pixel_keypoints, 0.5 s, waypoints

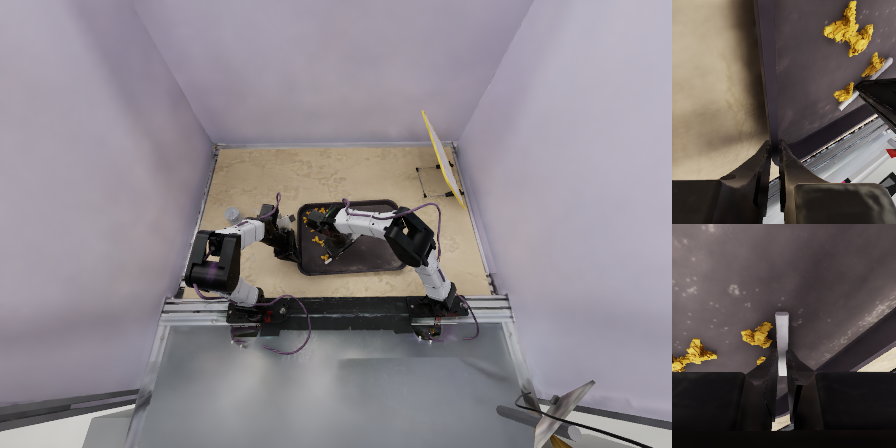R -7 120 999, 14 44 89, 61 67 -43, 8. L -142 128 989, 52 37 77, 85 -29 -44, 8. Camera 962, 0 -45 -89

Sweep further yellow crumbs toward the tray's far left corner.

R480508533485523528487528533 L440537500464551502460552497
